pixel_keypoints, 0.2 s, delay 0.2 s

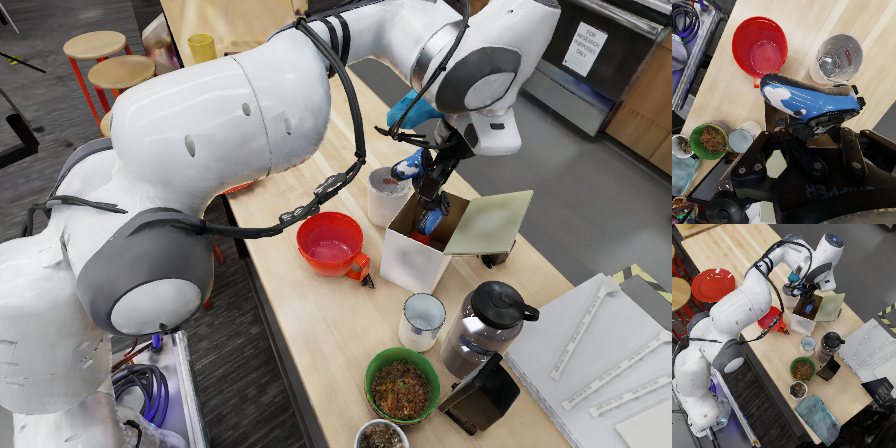R 172 -58 704, -15 59 79, 54 -62 57, 58. Camera 697, 0 -66 -75

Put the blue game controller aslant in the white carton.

R625434567590501580598482546
